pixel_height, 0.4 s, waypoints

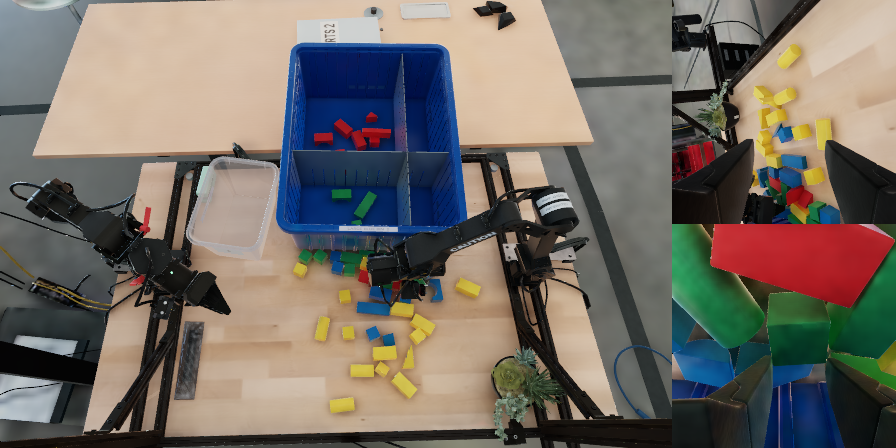R 157 989 367, -4 93 36, -100 -2 -5, 27. L -240 800 202, 71 56 -42, -52 83 22, 39. Camera 1026, -1 90 44, 100 1 0

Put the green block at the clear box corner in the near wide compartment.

R402263044499499498486 L224309221501500502501
